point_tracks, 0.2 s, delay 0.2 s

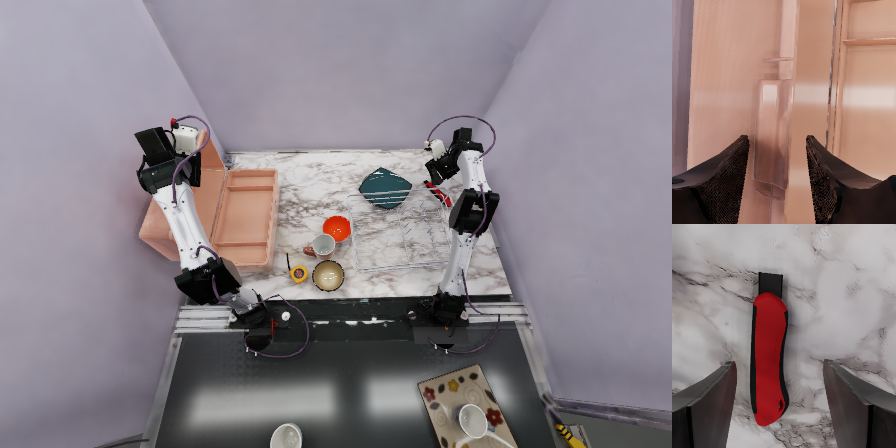R 429 -192 1103, -17 7 98, 80 -58 18, 60. L -448 -147 787, -29 -33 90, 94 9 34, 42. Camera 950, 0 -49 -87
0: (456.2, 170.5, 0.985)
1: (431.5, 183.4, 1.096)
2: (445.4, 173.1, 1.110)
10: (176.2, 182.7, 0.680)
11: (197.9, 176.6, 0.798)
12: (174.4, 173.3, 0.777)

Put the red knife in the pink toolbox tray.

0: (446.9, 175.1, 1.025)
1: (427.2, 189.3, 1.138)
2: (441.5, 181.0, 1.147)
10: (172.2, 174.0, 0.651)
11: (195.2, 169.4, 0.770)
12: (170.8, 165.9, 0.749)
